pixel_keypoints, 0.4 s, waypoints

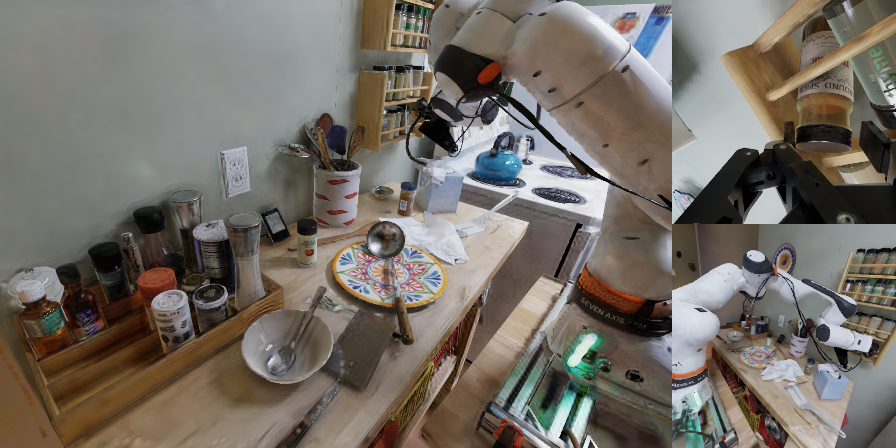R 309 -404 1175, -30 -30 90, -82 -41 -41, 54. Camera 459, 5 -89 -46

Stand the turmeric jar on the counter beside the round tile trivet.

R604336500593346502576327499
